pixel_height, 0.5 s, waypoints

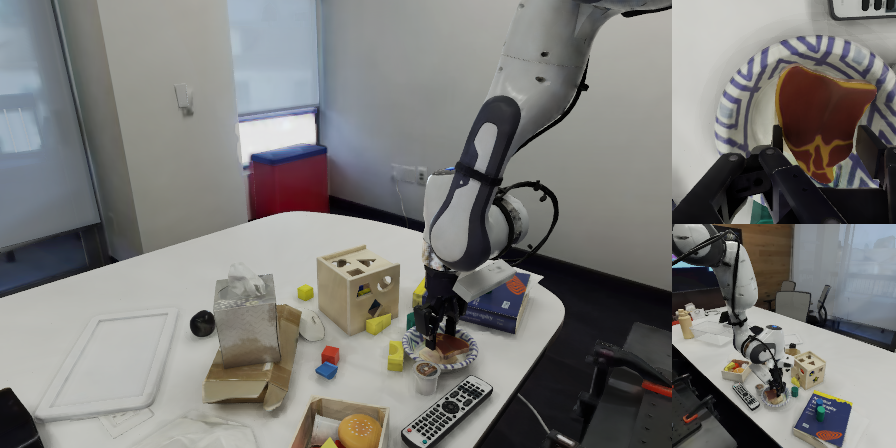R 197 547 759, 1 100 -2, -79 0 -62, 56. Camera 599, -1 36 93, 100 2 0

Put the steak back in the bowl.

R436348023502498501461
